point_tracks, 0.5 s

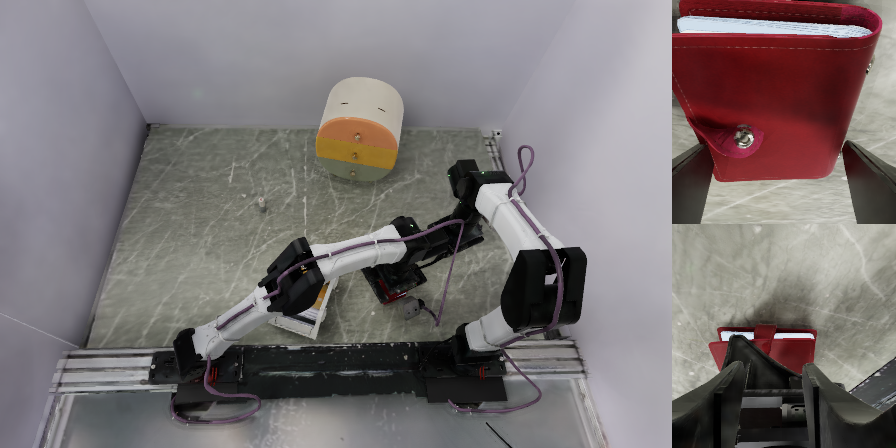R 245 66 938, -5 52 85, 44 77 -45, 37. L 120 127 991, -5 51 86, -90 36 -26, 73. Camera 938, 4 -51 -86
0: (450.8, 225.4, 0.836)
1: (429.6, 241.7, 0.951)
2: (442.7, 260.4, 0.926)
10: (390.1, 252.3, 0.888)
11: (366.5, 280.2, 0.979)
12: (397.6, 266.1, 1.004)

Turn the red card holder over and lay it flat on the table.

0: (450.9, 225.4, 0.836)
1: (429.7, 241.7, 0.951)
2: (442.7, 260.4, 0.926)
10: (389.5, 252.0, 0.889)
11: (369.0, 278.4, 0.982)
12: (393.4, 267.4, 1.002)
